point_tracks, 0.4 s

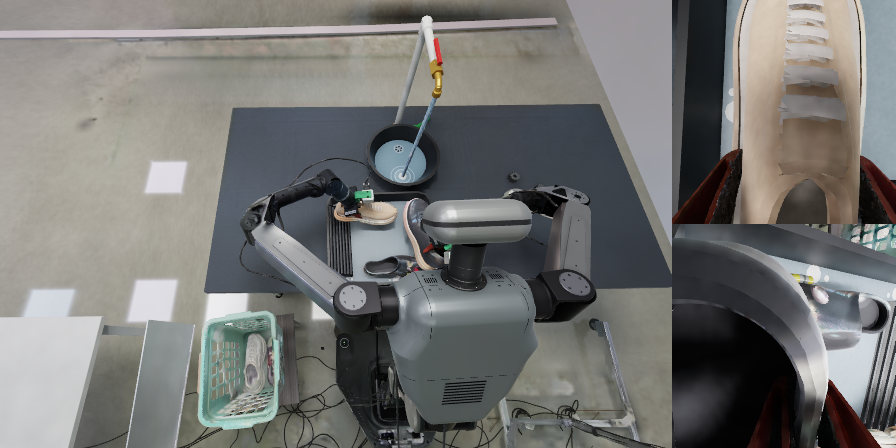R 323 88 1059, -46 52 72, -86 -5 -51, 10. L 85 -58 1155, 46 32 82, 3 92 -38, 54. Camera 1166, 0 -36 -93
0: (453.4, 231.7, 0.973)
1: (431.2, 249.1, 1.067)
2: (425.2, 249.0, 1.052)
10: (344.3, 196.3, 1.056)
11: (358.7, 217.8, 1.141)
12: (357.6, 200.2, 1.169)

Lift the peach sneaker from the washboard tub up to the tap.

0: (453.4, 231.7, 0.973)
1: (430.3, 249.0, 1.064)
2: (426.3, 249.0, 1.054)
10: (340.1, 192.8, 1.044)
11: (356.0, 208.9, 1.135)
12: (355.3, 200.5, 1.148)
